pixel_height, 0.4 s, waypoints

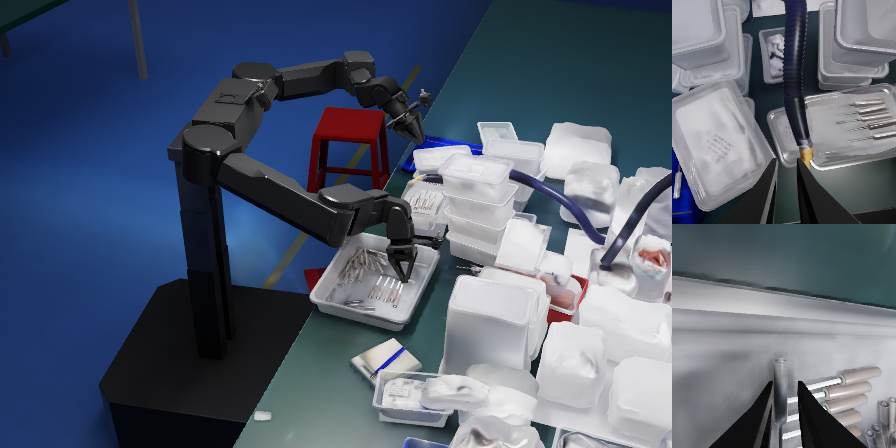R 177 1230 1556, 11 91 -41, -26 -37 -89, 18. L 233 1022 1908, 59 75 -30, -46 0 -89, 15. Base. Camera 1248, 0 56 83, 100 0 0

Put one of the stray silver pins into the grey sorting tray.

R408273027500499498501 L420140226500500500501 B500500500
